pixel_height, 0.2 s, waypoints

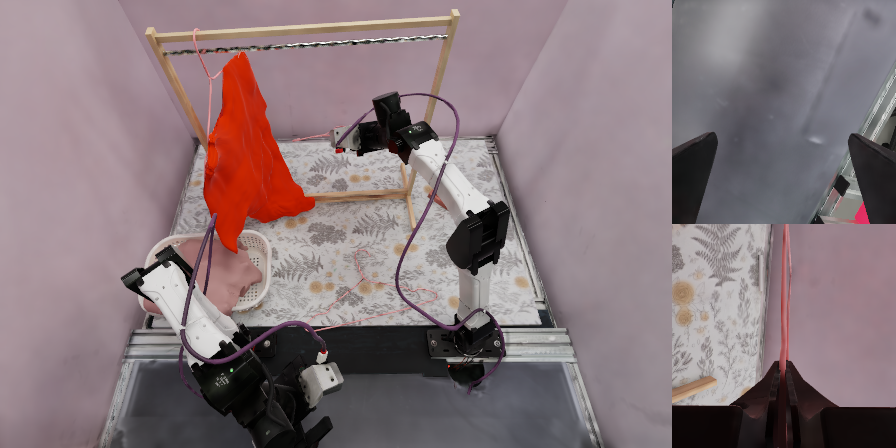R 62 678 692, -55 59 60, -11 -76 65, 3. L -72 773 11, 58 82 -4, 43 -34 -84, 93. Camera 961, -1 86 51, 100 2 0

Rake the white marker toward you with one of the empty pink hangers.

R362135262493501500497 L306419189501499500500
